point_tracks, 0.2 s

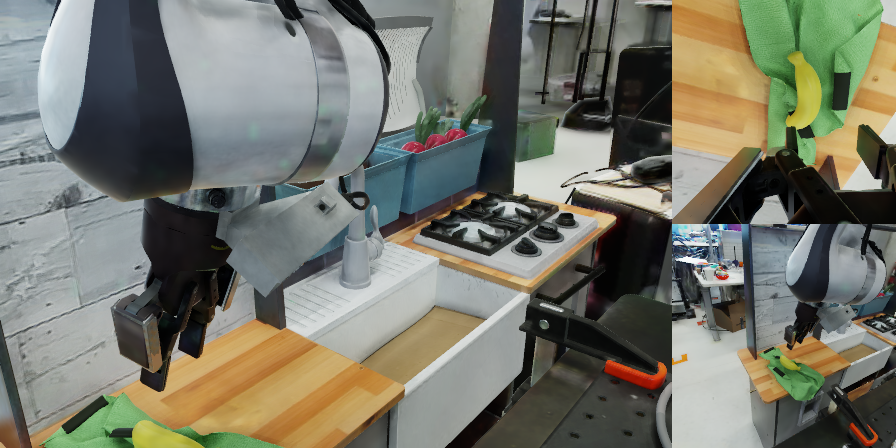R -137 116 527, -23 86 45, -39 35 -85, 45. Camera 445, 0 -93 -38
0: (192.3, 241.1, 0.473)
1: (196.7, 341.3, 0.555)
2: (149.8, 382.4, 0.500)

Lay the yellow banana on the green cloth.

done
